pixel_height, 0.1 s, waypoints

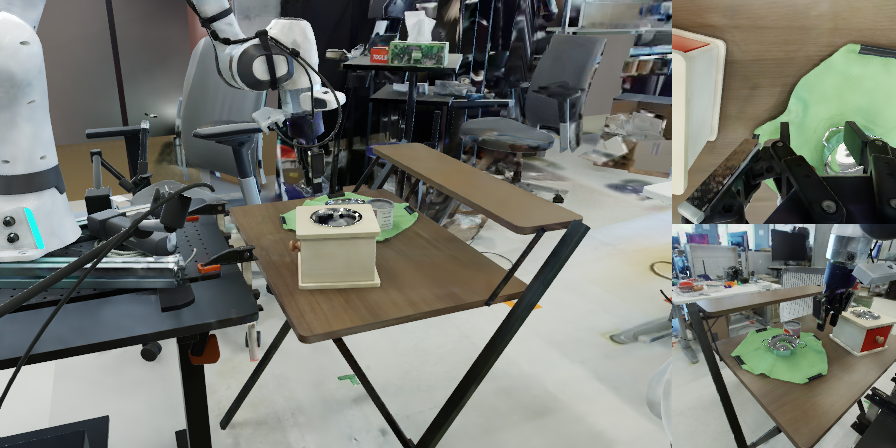R -49 370 1145, 12 99 1, -31 3 95, 52. Camera 486, 0 37 93, 100 0 0

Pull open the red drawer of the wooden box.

R299185136504507492499
